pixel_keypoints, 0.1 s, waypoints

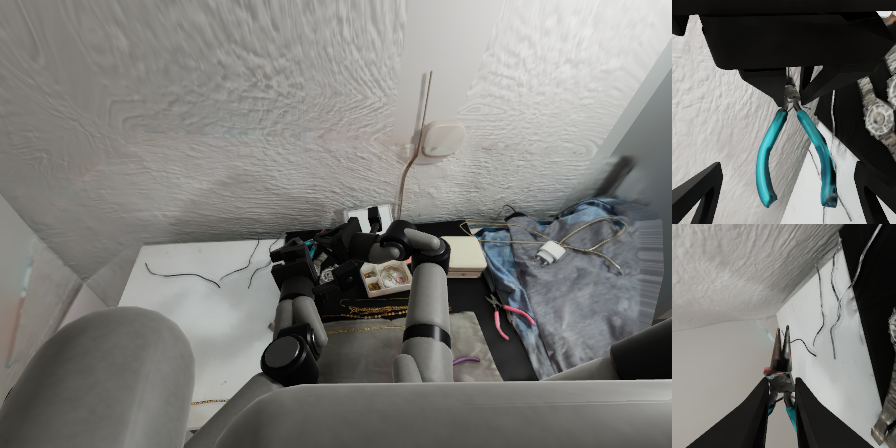R -33 37 704, -82 -8 56, 30 79 54, 16. L -66 70 653, -2 -46 89, 28 85 45, 85. Base. Camera 680, 0 -70 -72

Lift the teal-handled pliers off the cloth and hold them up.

R534536500483521506486531494 L462611520476583518458516515 B500500500
